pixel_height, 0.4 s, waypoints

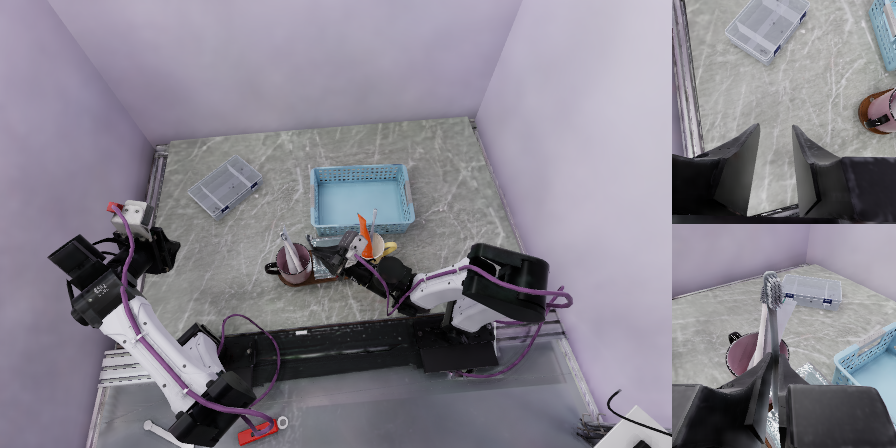R -57 761 335, -86 -10 50, 50 -4 86, 8. L -380 680 320, 13 48 87, 99 -2 -14, 34. Camera 940, -1 88 47, 100 2 0

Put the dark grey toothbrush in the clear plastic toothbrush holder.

R320256160501500503492 L167243261500500500501
